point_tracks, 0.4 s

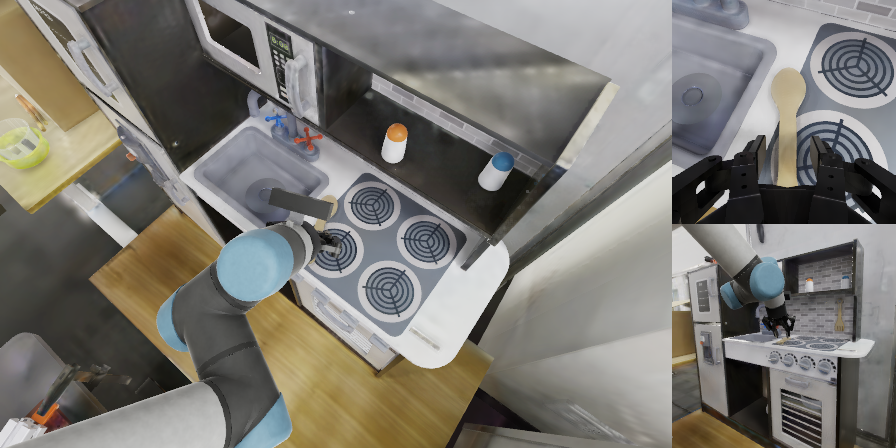R -42 18 686, 18 -10 98, 95 28 -14, 40. Camera 914, 0 -46 -89
0: (295.3, 243.2, 0.568)
1: (298.7, 229.0, 0.690)
2: (328.5, 237.9, 0.681)

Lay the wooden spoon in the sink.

0: (296.9, 243.0, 0.581)
1: (309.4, 232.0, 0.700)
2: (319.2, 234.9, 0.697)
